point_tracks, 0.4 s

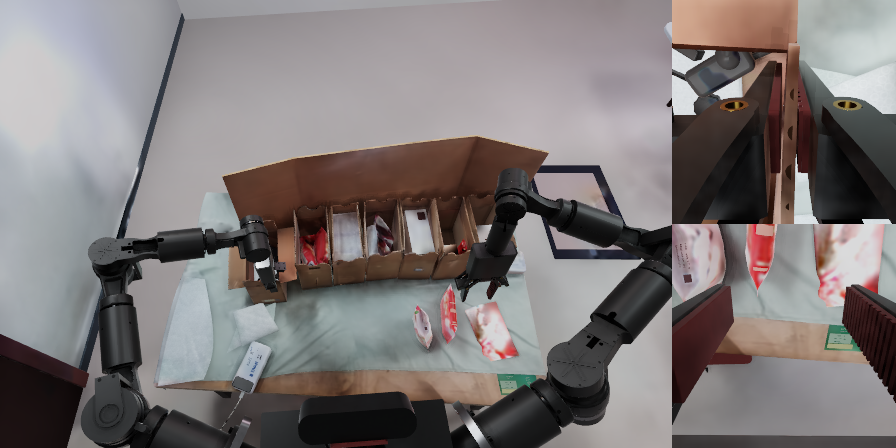R 380 195 1095, 7 63 77, 100 -9 -2, 63. L -200 202 1290, 2 56 83, 18 81 -56, 5. Camera 1300, -3 -55 -84
0: (485.6, 271.8, 1.002)
1: (460.8, 297.0, 1.096)
2: (491.5, 294.3, 1.094)
10: (267.4, 269.8, 1.190)
11: (273.9, 290.9, 1.282)
12: (273.1, 283.7, 1.297)

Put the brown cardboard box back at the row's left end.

0: (485.5, 271.9, 1.002)
1: (460.6, 297.0, 1.096)
2: (491.6, 294.4, 1.094)
10: (267.7, 269.9, 1.191)
11: (274.1, 290.2, 1.285)
12: (273.6, 284.5, 1.296)
